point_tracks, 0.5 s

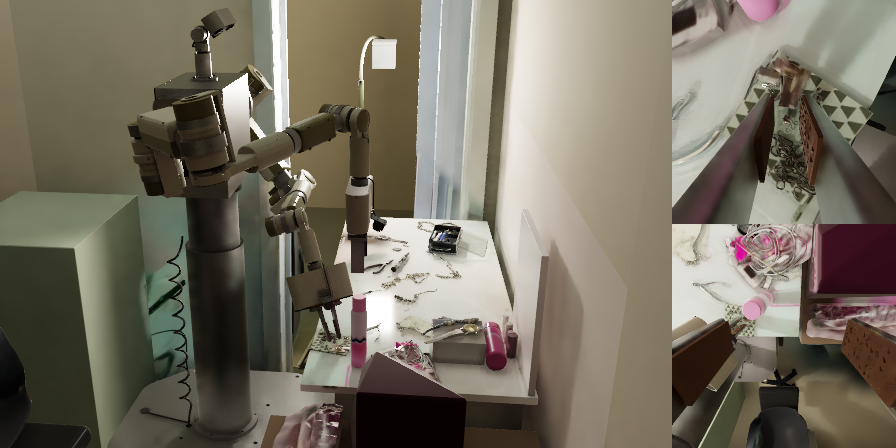R 50 74 1538, 1 94 34, -11 34 -93, 83. L -6 273 1763, 26 96 -6, -95 25 -21, 18. Camera 890, 0 -94 -34
0: (359.5, 205.4, 1.496)
1: (361.1, 249.5, 1.586)
2: (357.4, 268.2, 1.489)
10: (320.6, 287.7, 1.770)
11: (326.1, 337.1, 1.759)
12: (340.6, 332.9, 1.767)

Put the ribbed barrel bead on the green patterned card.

10: (320.1, 270.0, 1.754)
11: (325.8, 319.7, 1.743)
12: (340.3, 315.5, 1.751)
